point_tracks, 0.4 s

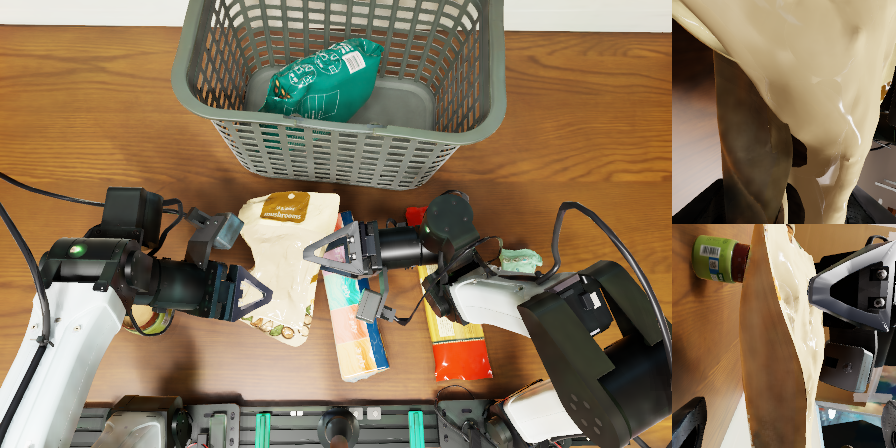R -32 45 643, -100 10 -2, 0 -18 -98, 85. L -113 96 634, 71 19 68, 69 -1 -72, 53. Camera 788, 3 -33 -94
0: (399.1, 247.8, 0.645)
1: (314.7, 260.1, 0.695)
2: (311.3, 251.5, 0.591)
10: (169.1, 284.7, 0.553)
11: (268.6, 296.8, 0.607)
12: (238.5, 291.4, 0.660)

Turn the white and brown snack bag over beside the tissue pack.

0: (387.1, 248.3, 0.646)
1: (303.7, 258.4, 0.696)
2: (298.0, 249.6, 0.593)
10: (169.1, 284.7, 0.553)
11: (259.9, 295.2, 0.622)
12: (246.2, 292.8, 0.646)
